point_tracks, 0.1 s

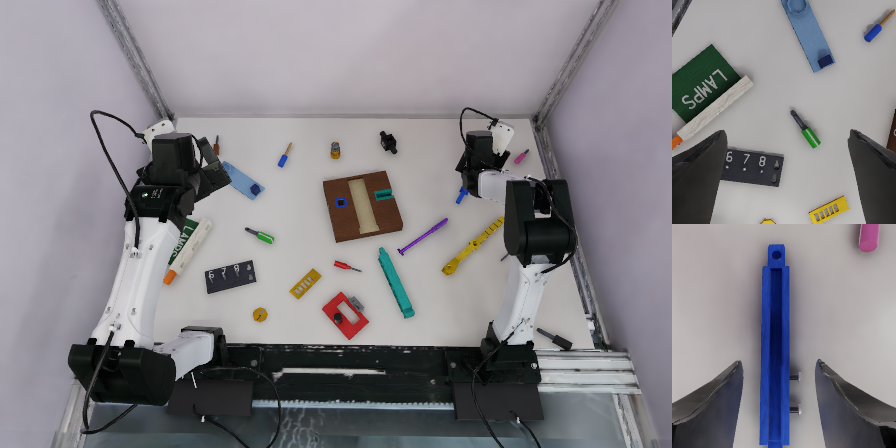R 392 -157 1149, 44 -37 81, 85 46 -25, 51. L -289 -85 874, -24 -34 91, 88 -47 5, 87. Camera 990, -1 -49 -87
0: (471.5, 178.9, 1.051)
1: (467.4, 160.9, 1.157)
2: (491.7, 172.0, 1.140)
10: (193.2, 199.9, 0.765)
11: (220.2, 171.2, 0.877)
12: (173.9, 195.1, 0.871)

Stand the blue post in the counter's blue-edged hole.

0: (471.1, 174.6, 1.055)
1: (468.9, 155.3, 1.159)
2: (492.7, 166.5, 1.140)
